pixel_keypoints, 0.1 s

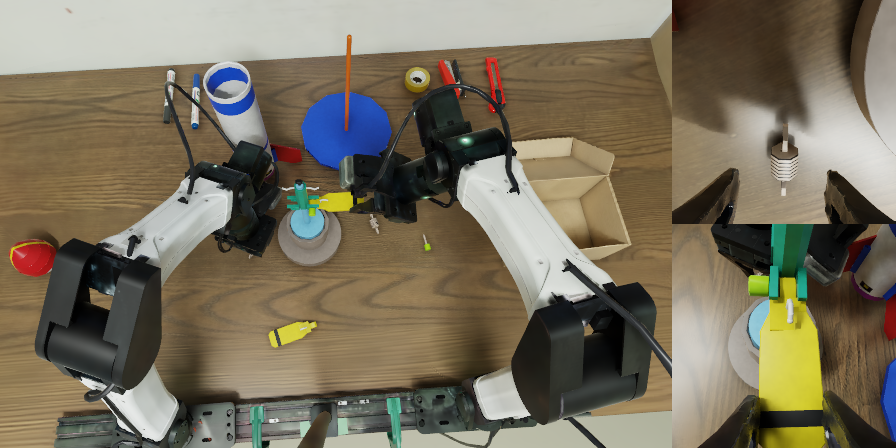R 33 -40 706, -71 21 67, -5 -97 25, 29. L -160 34 837, 1 34 94, 93 35 -13, 38. Camera 835, 0 -34 -94

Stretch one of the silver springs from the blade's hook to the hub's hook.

R582432500522480502520447498 L404499514432540511402523512
